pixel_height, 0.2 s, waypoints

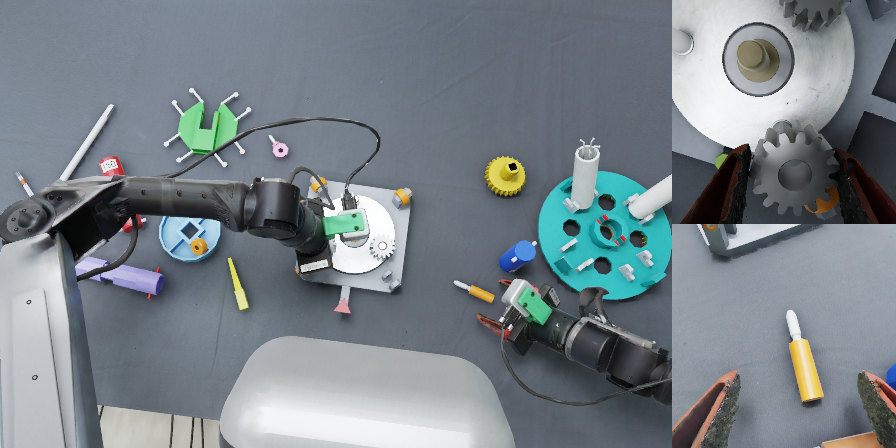R 260 987 136, -62 63 47, 61 1 79, 61. L -22 958 226, 26 97 4, 17 0 -99, 42. Camera 1027, 0 96 26, 100 0 0

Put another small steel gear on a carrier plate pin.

R501303036500501498501 L323245068500500500486
